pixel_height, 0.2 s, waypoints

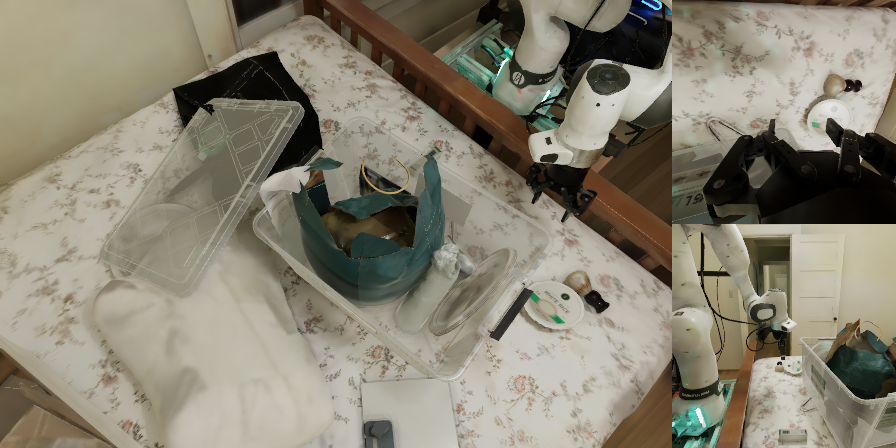R 487 933 507, 6 97 -22, 65 -20 -73, 71. Camera 1123, 0 89 45, 100 0 0

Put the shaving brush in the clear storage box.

R564230163504455506499
